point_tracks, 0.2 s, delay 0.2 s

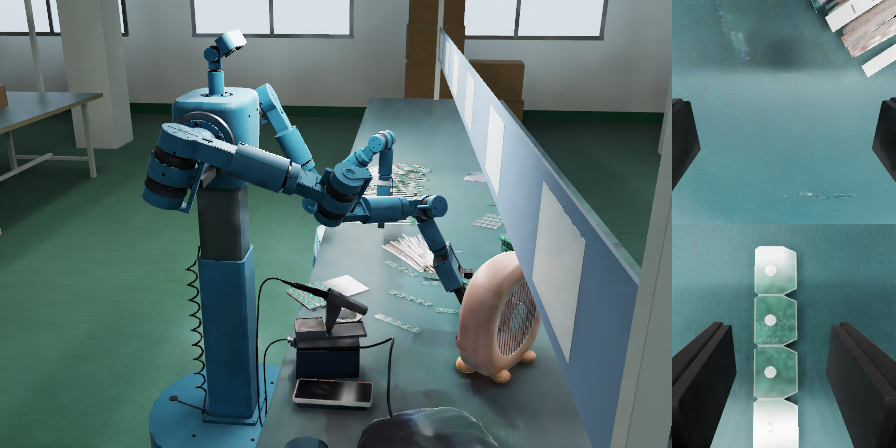R 359 211 1811, 47 85 23, -17 34 -92, 38. L 162 -12 2318, -4 93 35, -11 35 -93, 72. Camera 862, 0 -94 -34
0: (446.5, 263.5, 1.784)
1: (465.0, 295.1, 1.838)
2: (465.1, 304.5, 1.784)
10: (383.9, 188.6, 2.276)
11: (381.1, 225.2, 2.276)
12: (382.1, 216.4, 2.361)

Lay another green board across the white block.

0: (446.0, 270.4, 1.792)
1: (464.1, 301.7, 1.846)
2: (464.5, 311.1, 1.793)
